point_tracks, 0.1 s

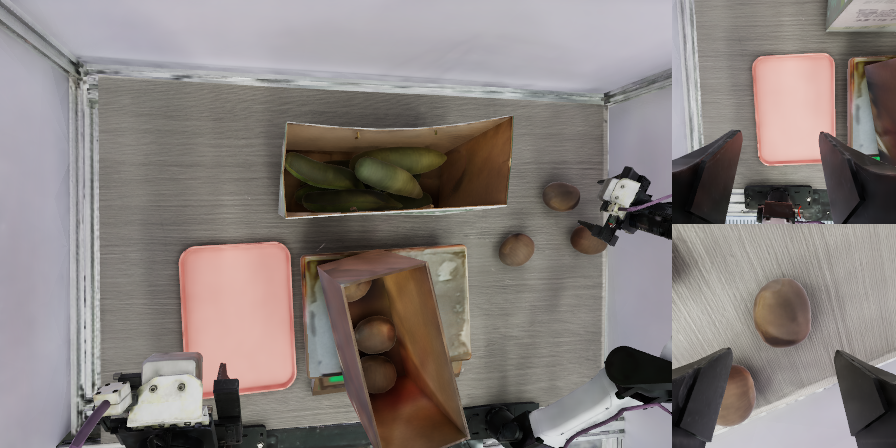R 528 -42 840, -55 -33 77, 37 -92 -13, 84. L -162 165 453, -12 -67 73, 99 0 17, 65. Camera 852, 17 1 -99
0: (661.2, 222.7, 0.748)
1: (582.1, 226.9, 0.847)
2: (605.0, 179.7, 0.833)
10: (171.2, 498.8, 0.365)
11: (229.2, 370.5, 0.460)
12: (148.9, 375.1, 0.446)

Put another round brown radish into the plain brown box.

0: (655.7, 220.8, 0.757)
1: (577.8, 225.8, 0.855)
2: (600.3, 178.6, 0.842)
10: (171.2, 498.8, 0.365)
11: (229.2, 370.5, 0.460)
12: (148.8, 375.1, 0.446)
